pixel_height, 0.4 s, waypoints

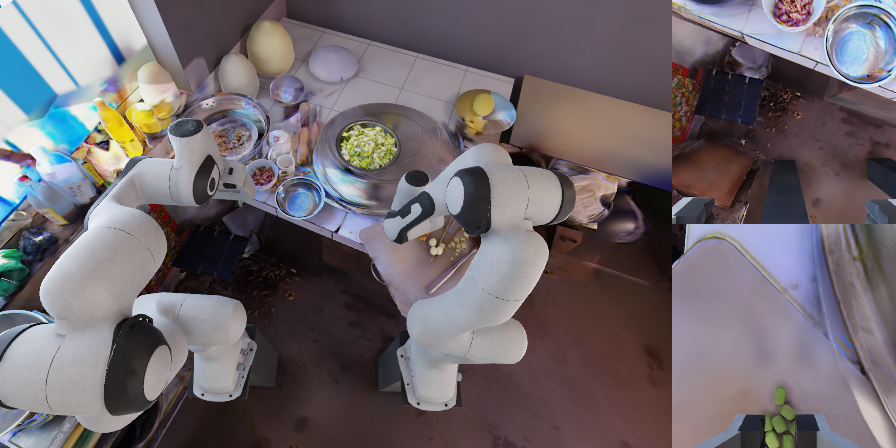R 241 1083 588, -1 100 0, 33 0 94, 16. L -298 821 517, -1 100 0, 100 1 -7, 78. Camera 1142, 2 88 48, 100 -2 0

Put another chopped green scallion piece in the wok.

R396225052500514500502
